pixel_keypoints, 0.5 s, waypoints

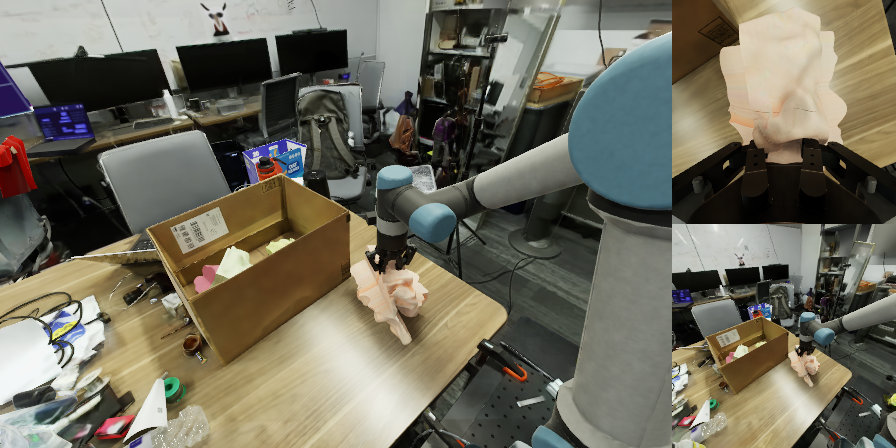R 147 132 813, 7 81 58, 98 -17 12, 32. Camera 738, -7 -80 -59

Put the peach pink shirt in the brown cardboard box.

R555510480550564485557561480
